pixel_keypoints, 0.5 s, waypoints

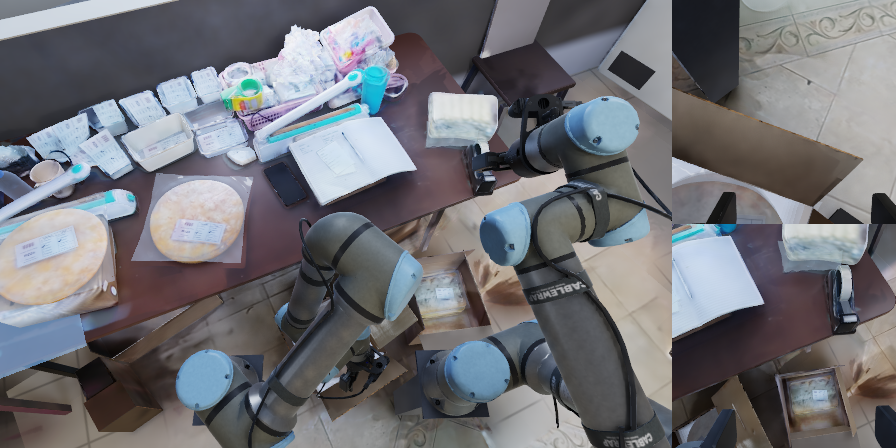R 340 -117 809, -1 2 100, 100 -2 1, 87. L 70 488 1236, 6 74 67, -62 56 -55, 87. Camera 1074, 0 -47 -88

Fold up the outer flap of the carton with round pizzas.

L527741550516782555541752536
